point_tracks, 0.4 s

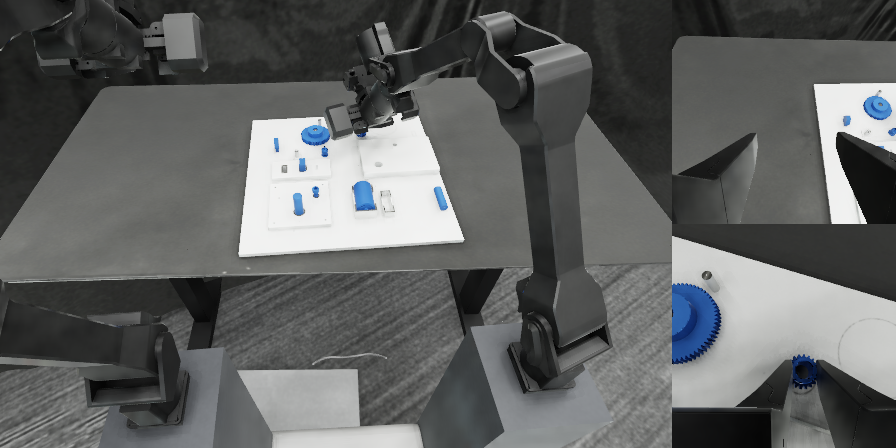R 56 -209 828, -22 10 97, 92 -31 24, 12. L -253 -217 529, -4 -14 99, 100 -6 3, 49. Camera 533, -1 -65 -76
0: (380.6, 103.5, 0.712)
1: (355.2, 128.0, 0.825)
2: (368.8, 124.3, 0.832)
10: (100.9, 33.5, 0.410)
11: (175.8, 62.9, 0.530)
12: (124.5, 65.5, 0.528)

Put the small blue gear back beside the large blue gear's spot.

0: (381.3, 105.7, 0.715)
1: (357.1, 129.5, 0.828)
2: (368.3, 126.5, 0.834)
10: (100.8, 33.3, 0.410)
11: (176.0, 62.7, 0.530)
12: (124.0, 65.3, 0.528)
